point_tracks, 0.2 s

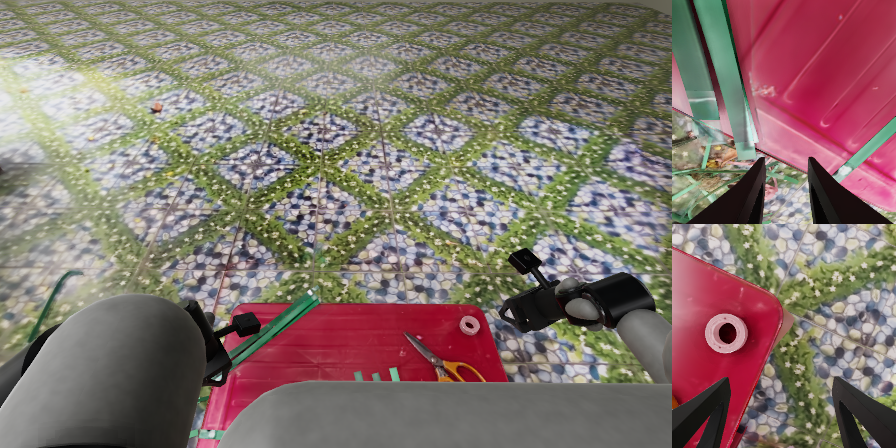R 381 180 702, -17 34 93, 91 -30 28, 65. L -233 301 655, 9 78 61, 60 45 -66, 26. Base. Camera 733, 0 -69 -72
0: (561.3, 302.3, 0.591)
1: (500.3, 316.5, 0.691)
2: (531.1, 301.6, 0.714)
10: (196.8, 341.9, 0.582)
11: (222.4, 385.2, 0.640)
12: (213.9, 367.7, 0.671)
base: (0.000, 0.000, 0.000)

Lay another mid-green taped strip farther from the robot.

0: (561.3, 302.4, 0.591)
1: (500.3, 316.5, 0.691)
2: (531.2, 301.6, 0.714)
10: (192.0, 344.8, 0.587)
11: (218.6, 387.8, 0.644)
12: (209.4, 370.8, 0.675)
base: (0.000, 0.000, 0.001)
